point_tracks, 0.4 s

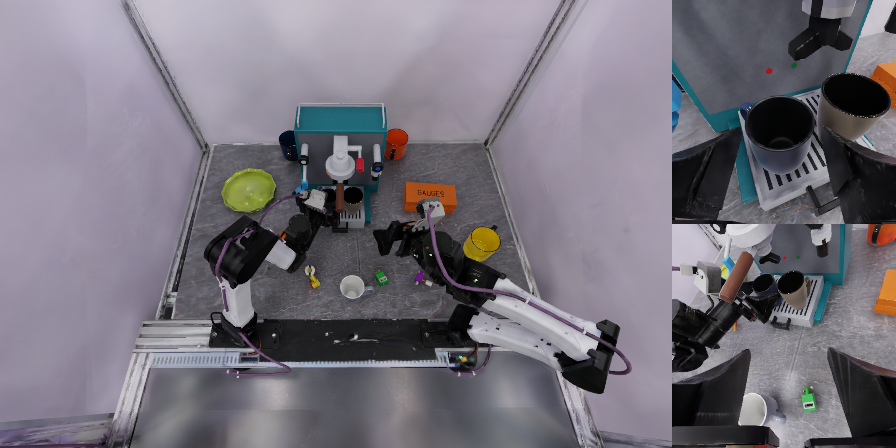R 143 15 811, -42 -62 66, 89 -15 43, 84. L -30 -75 1011, 38 -80 46, 92 33 -19, 84. Camera 951, -1 -50 -87
0: (418.9, 262.3, 0.732)
1: (374.6, 232.9, 0.789)
2: (407.4, 226.7, 0.834)
10: (311.0, 231.1, 0.956)
11: (341.6, 206.1, 1.001)
12: (312.0, 195.8, 1.021)

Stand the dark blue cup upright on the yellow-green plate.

0: (418.9, 262.3, 0.732)
1: (374.5, 232.9, 0.789)
2: (407.4, 226.7, 0.833)
10: (311.3, 229.5, 0.960)
11: (342.1, 204.7, 1.003)
12: (312.9, 194.5, 1.025)
